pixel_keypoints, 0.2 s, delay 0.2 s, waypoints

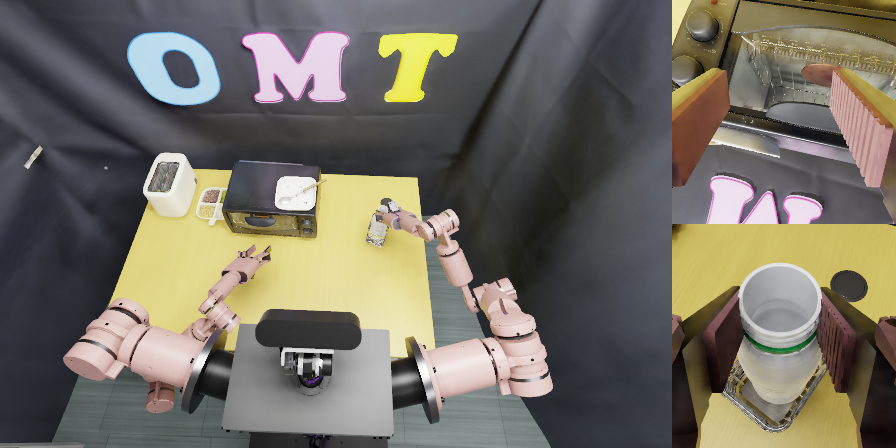R 173 -45 1295, -23 -21 95, 95 -25 18, 33. L -257 86 1213, 23 -37 90, -97 -2 24, 50. Camera 1276, 2 -52 -85

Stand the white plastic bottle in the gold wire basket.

R560491500539485499554478500 L410562500416537501436538499
